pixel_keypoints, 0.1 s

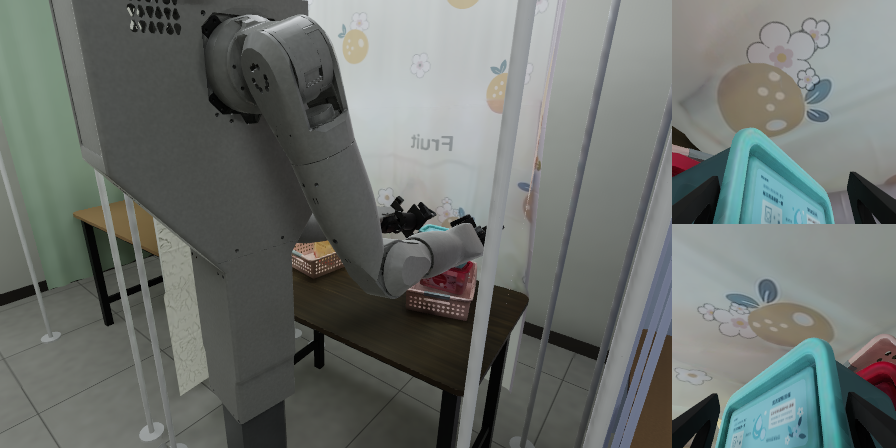R 434 32 1341, 21 -8 97, 45 90 -3, 78. L 319 -7 1417, 77 2 63, 47 -69 -55, 78. Base. Head 0 62. Camera 723, 0 -94 -34

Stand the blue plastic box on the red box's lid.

R638515502628492501640527501 L572494498603478496585511500 B500500500
